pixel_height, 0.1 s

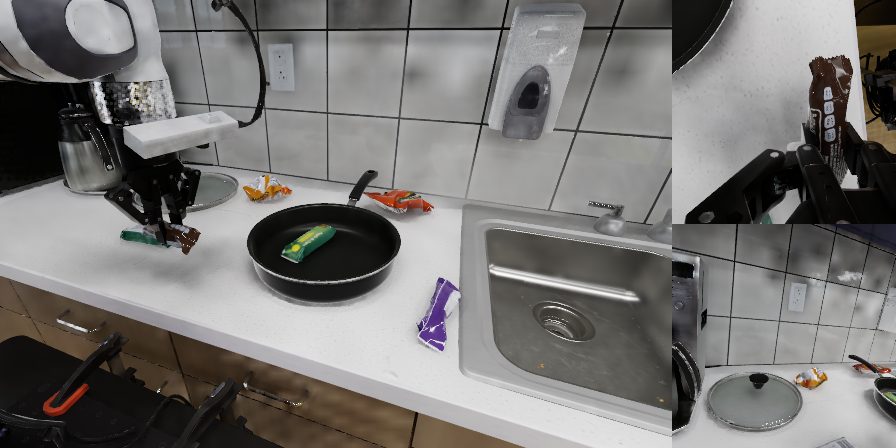R -254 251 442, 0 100 1, -51 1 -86, 24. Camera 362, 0 47 88, 100 -1 0

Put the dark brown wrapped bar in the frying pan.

R200230109499499501476
